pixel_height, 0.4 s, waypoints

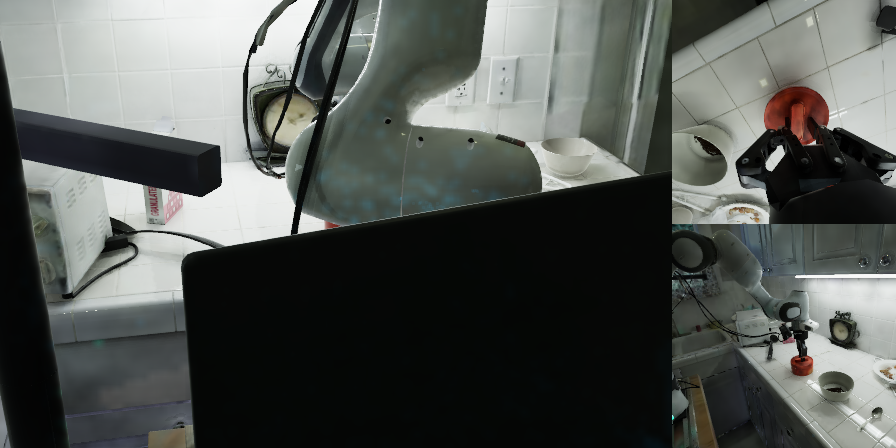R 36 574 1345, 0 100 -1, -98 0 21, 32. Camera 648, 0 43 90, 100 0 0

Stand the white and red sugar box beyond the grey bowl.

R348177112503499499545
